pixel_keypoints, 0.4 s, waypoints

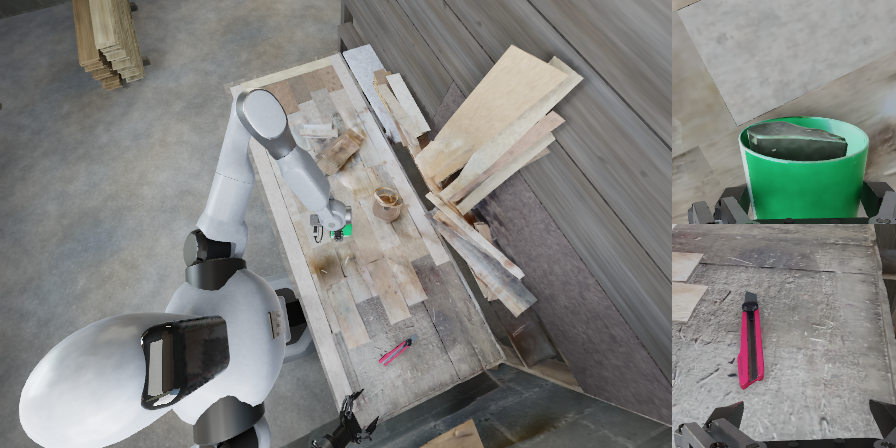R 116 602 803, 71 -19 68, 49 83 -28, 90. L 18 23 1049, 9 17 98, 1 -99 17, 74. Camera 1044, 0 -30 -95

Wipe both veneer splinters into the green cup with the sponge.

L495496500504499490505517490
